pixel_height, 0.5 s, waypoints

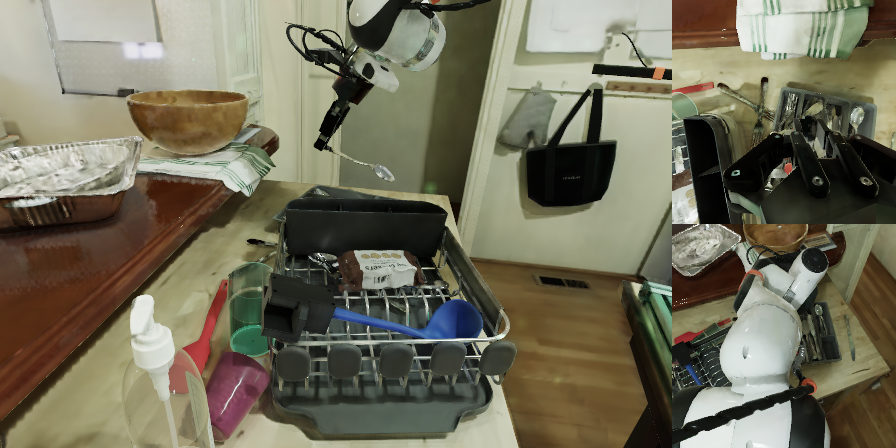R -24 226 845, -45 89 7, 21 2 98, 22. Camera 454, 2 45 89, 100 -4 0

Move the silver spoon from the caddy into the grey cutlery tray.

R336164151494520475479
